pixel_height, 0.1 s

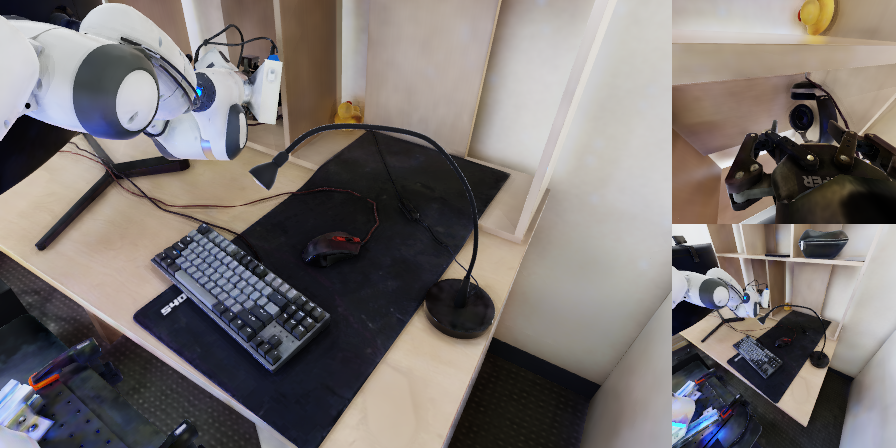R -202 458 1078, 15 36 92, -18 93 -33, 88. Camera 609, 0 65 76, 100 0 0

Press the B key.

R245116093483495505501
